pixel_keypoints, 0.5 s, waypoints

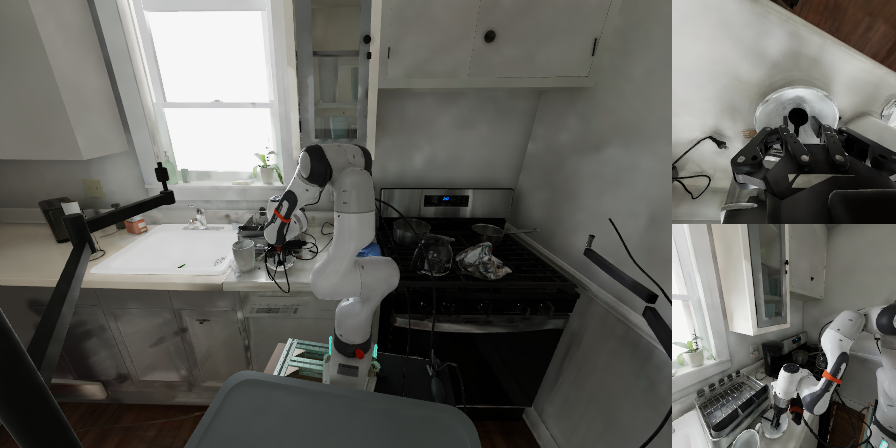R -265 172 1293, -10 79 60, -94 12 -32, 45. Camera 705, 0 -92 -39

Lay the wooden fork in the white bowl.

R459512504460537511450540506
